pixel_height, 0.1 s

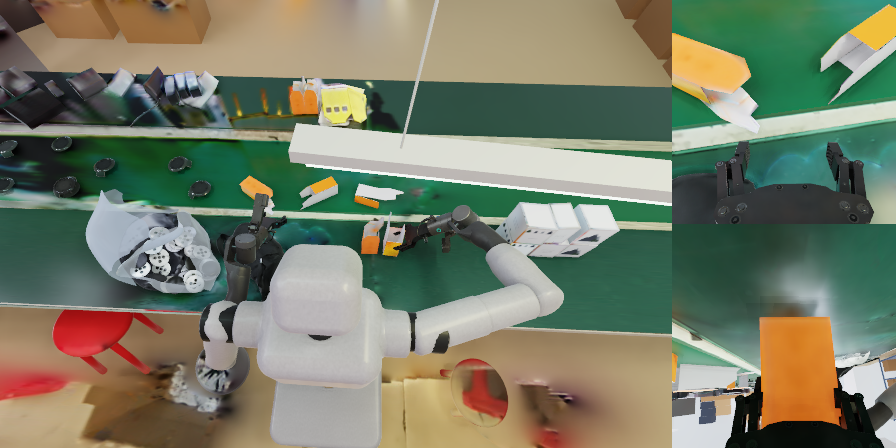R 219 1058 535, -73 68 3, -10 -7 -99, 57. L -239 1055 636, 16 58 80, 98 1 -20, 72. Camera 1140, 0 87 50, 100 0 0

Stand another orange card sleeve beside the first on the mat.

R396240078506494499495
